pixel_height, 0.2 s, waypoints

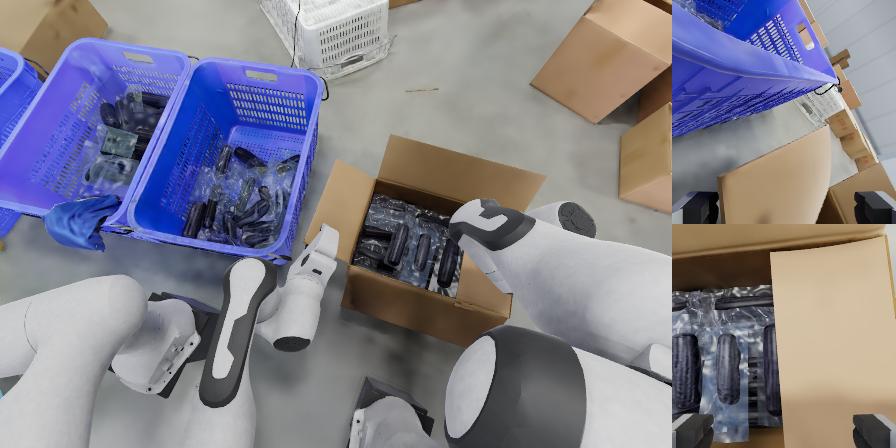R 366 736 185, -6 100 7, 92 8 -38, 78. L -52 761 227, 12 44 89, 50 -80 33, 77. Camera 1036, 0 94 33, 100 0 0

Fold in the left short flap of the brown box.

R497263313508497509500 L319231266500501500501
